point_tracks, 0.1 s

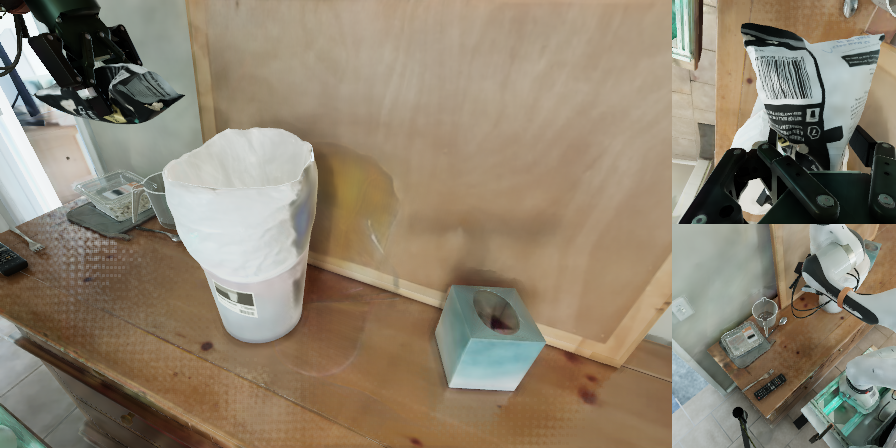R -320 -180 491, 23 82 53, 16 -57 81, 72. Camera 525, 5 -82 -56
0: (70.3, 12.2, 0.428)
1: (100.3, 113.6, 0.454)
2: (142.7, 96.9, 0.528)

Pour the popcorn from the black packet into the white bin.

0: (114.6, 13.1, 0.410)
1: (137.4, 117.9, 0.442)
2: (171.7, 104.4, 0.503)
